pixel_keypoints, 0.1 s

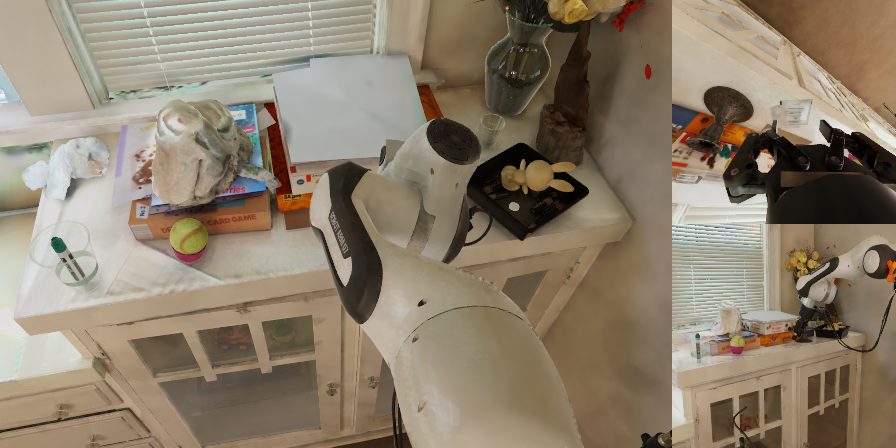R 45 25 889, -27 35 90, -73 54 -42, 77. Camera 757, 0 -63 -78

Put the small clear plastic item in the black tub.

R544489535538503529501545532
